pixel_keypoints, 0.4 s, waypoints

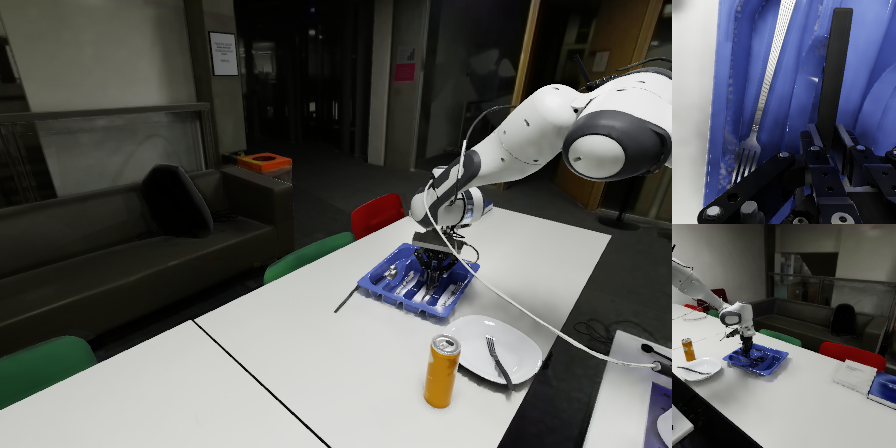R 294 165 1081, -1 92 39, -92 -16 36, 14. Camera 634, 1 -92 -39

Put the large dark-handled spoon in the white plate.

R604501472603558475596555471
